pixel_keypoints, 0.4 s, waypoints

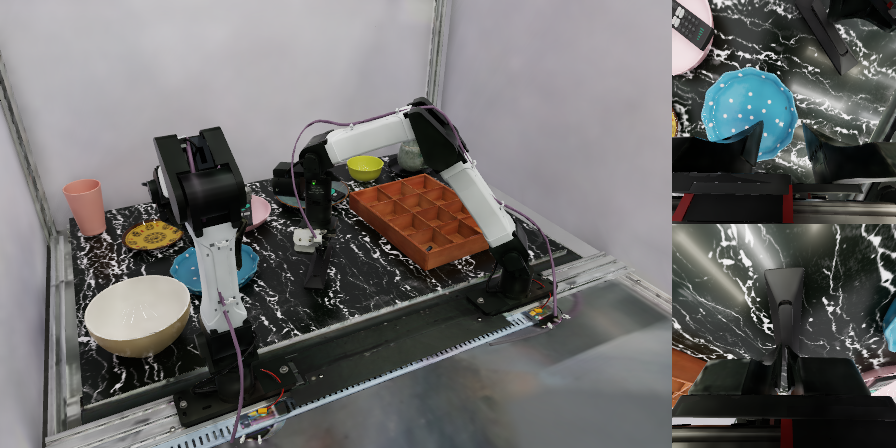R -35 64 1198, -1 93 37, -99 -6 12, 4. L -229 69 1111, 49 35 80, 74 33 -59, 61. Camera 705, 0 -86 -51

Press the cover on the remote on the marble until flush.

R484453514488526515481525514 L354521500407560498381537502
